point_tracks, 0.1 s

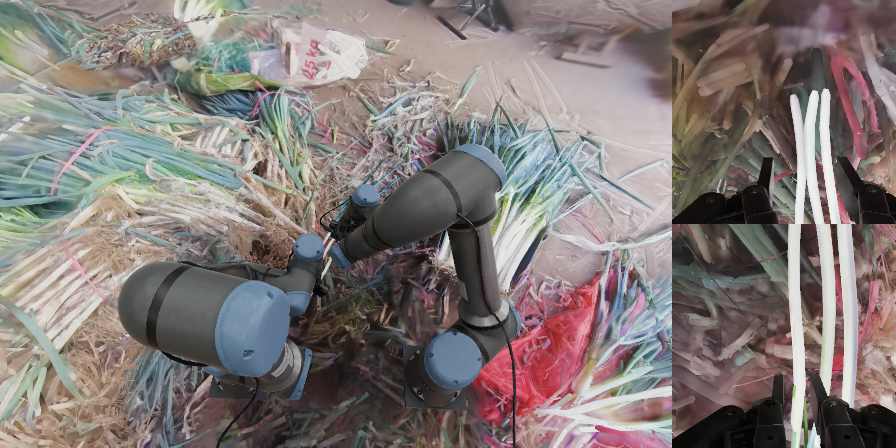R 19 64 1293, -24 49 84, -88 -48 3, 20. L -90 215 1134, -8 52 85, -89 -42 17, 44. Camera 1244, -1 -55 -83
0: (350.1, 225.4, 1.193)
1: (345.9, 244.0, 1.293)
2: (336.5, 238.8, 1.294)
10: (308.8, 275.8, 1.032)
11: (299.7, 285.9, 1.139)
12: (317.1, 294.9, 1.128)

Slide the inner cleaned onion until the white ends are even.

0: (351.0, 224.0, 1.185)
1: (346.7, 242.8, 1.285)
2: (337.2, 237.6, 1.286)
10: (309.7, 275.3, 1.028)
11: (300.6, 285.5, 1.135)
12: (318.0, 294.4, 1.124)
